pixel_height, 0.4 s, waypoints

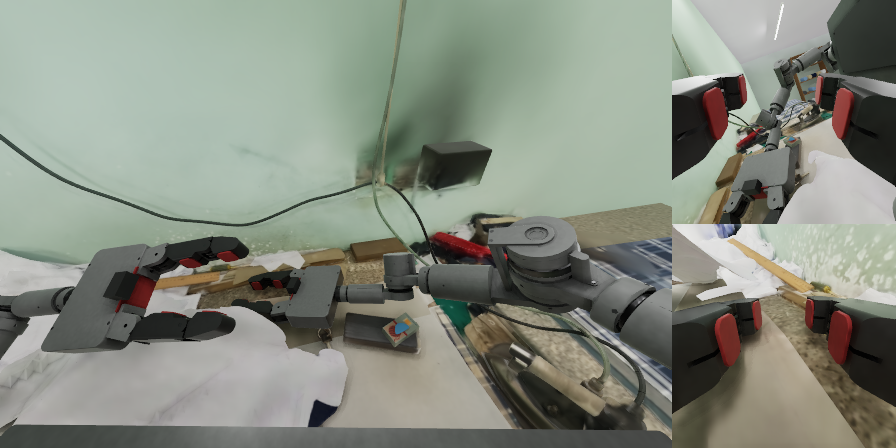R -268 572 442, -95 25 20, 22 4 98, 74. L -179 300 256, 98 -18 -3, 5 41 -91, 106. Base. Camera 597, 0 58 82, 100 0 0

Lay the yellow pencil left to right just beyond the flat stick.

R248292035500499500499 L229282296500500500500 B500500500
